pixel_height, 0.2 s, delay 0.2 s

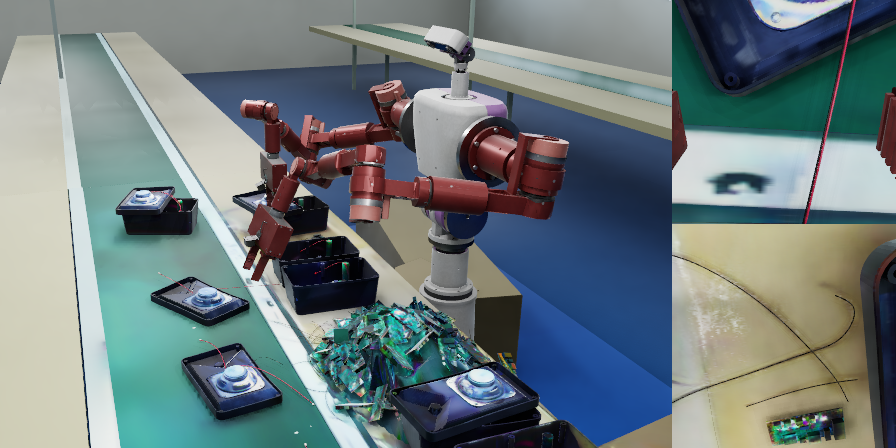R -189 734 2153, -1 100 0, -31 0 95, 92. L -218 779 1780, -41 90 -13, -39 -4 92, 64. Camera 874, 0 34 94, 100 0 0

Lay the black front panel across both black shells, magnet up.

R274208140500500500500 L219273098489510516501
